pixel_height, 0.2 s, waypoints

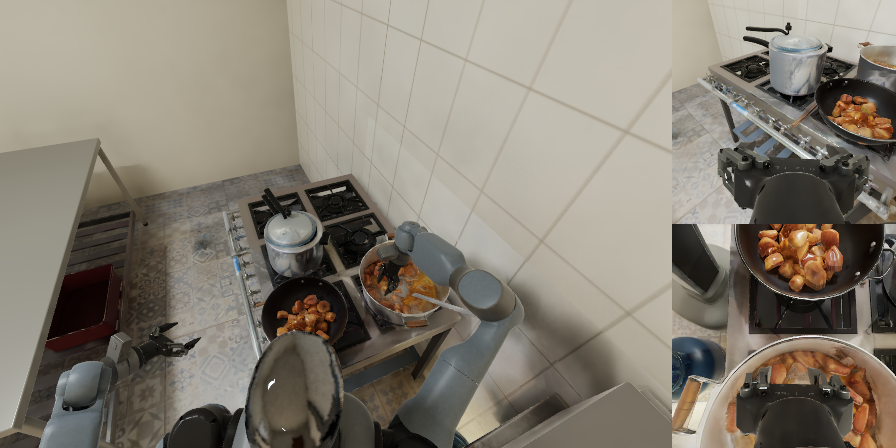R 197 991 631, -18 98 -4, -36 -2 93, 55. L -465 938 432, 38 59 71, 88 0 -47, 103. Camera 1174, 1 71 70, 100 -2 0

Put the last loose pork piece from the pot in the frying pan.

R390296136498502498499
